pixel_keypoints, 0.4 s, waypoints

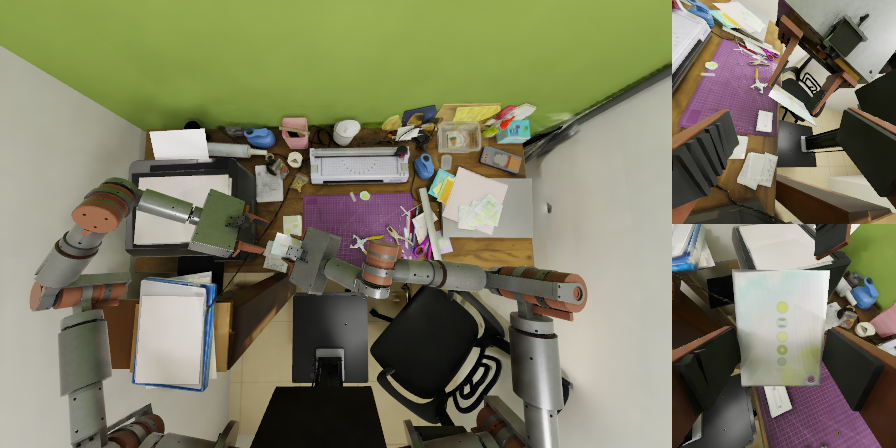R -123 68 619, -70 -19 69, 33 -94 8, 61. L -198 31 583, 77 32 55, 4 83 -55, 72. Camera 897, 0 -9 -100

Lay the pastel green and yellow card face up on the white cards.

R469544465438544470447506470 L376495500422541500427496500
